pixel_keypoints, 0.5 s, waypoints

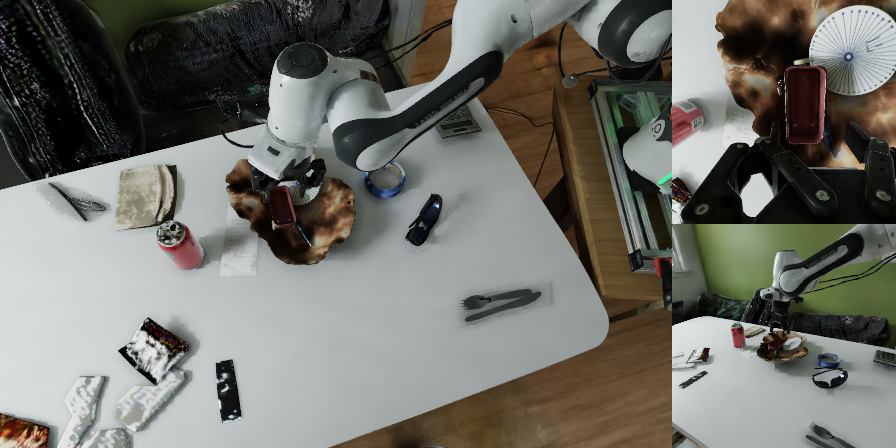R -105 -61 896, -18 47 86, 96 -10 26, 68. Camera 881, 0 -46 -89

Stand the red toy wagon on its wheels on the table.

R449432561427481556464474553
